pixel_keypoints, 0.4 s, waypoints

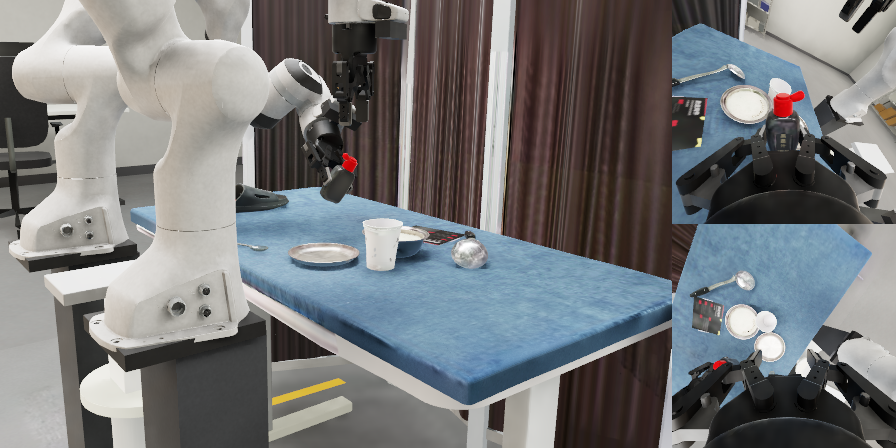R 31 -184 1165, 0 97 22, -39 21 -90, 71. L 2 -88 1403, 21 75 -63, -77 -28 -58, 46. Camera 377, 1 -97 -24

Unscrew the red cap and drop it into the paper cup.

R498273555497369549500376560 L476422466485467461498467441
